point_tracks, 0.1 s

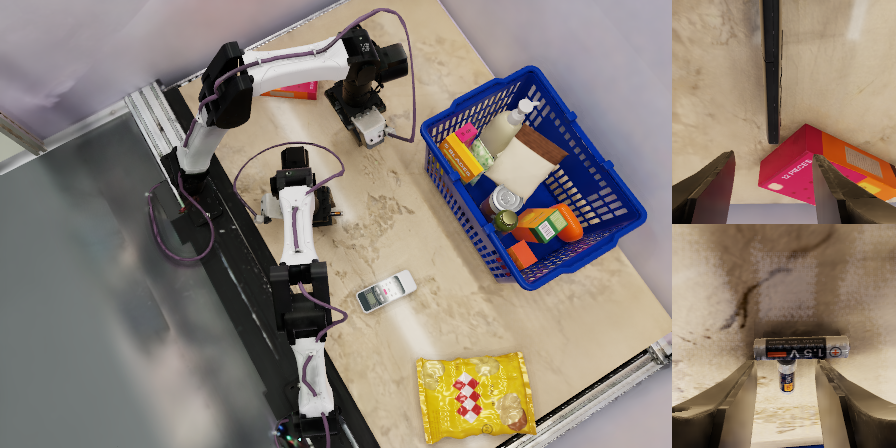R -16 -23 1214, 16 24 96, -7 -97 25, 35. L 23 -277 1180, -1 24 97, -86 49 -13, 44. Camera 1184, -1 -24 -97
0: (319.6, 199.9, 1.099)
1: (330.1, 225.7, 1.208)
2: (328.4, 202.9, 1.221)
10: (347.9, 74.8, 1.064)
11: (334.0, 108.8, 1.176)
12: (358.3, 95.6, 1.185)

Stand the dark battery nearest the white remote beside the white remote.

0: (320.1, 200.1, 1.103)
1: (330.0, 225.4, 1.211)
2: (328.6, 204.5, 1.224)
10: (347.9, 74.8, 1.064)
11: (333.9, 108.9, 1.176)
12: (358.4, 95.6, 1.185)
